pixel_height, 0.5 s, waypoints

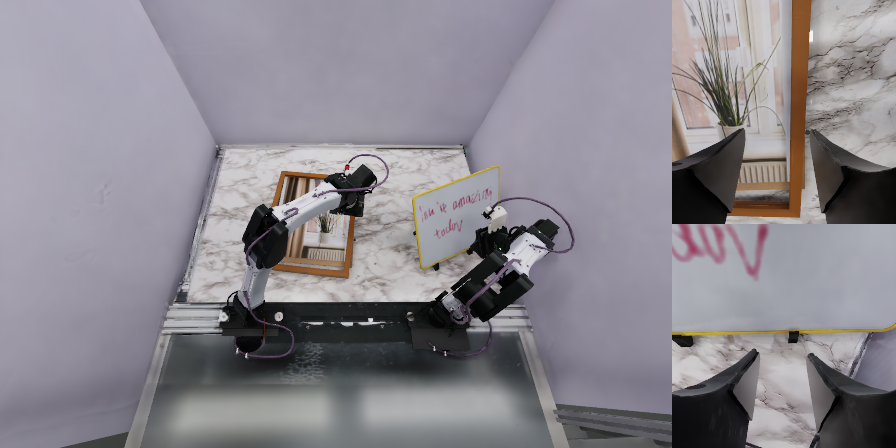R 491 848 408, -24 72 65, 92 -5 39, 45. L 46 842 530, 6 87 49, 99 0 -12, 60. Camera 959, 1 87 49, 100 -1 0

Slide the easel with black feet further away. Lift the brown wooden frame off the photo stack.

R478247081501497507499 L348212116500500500500
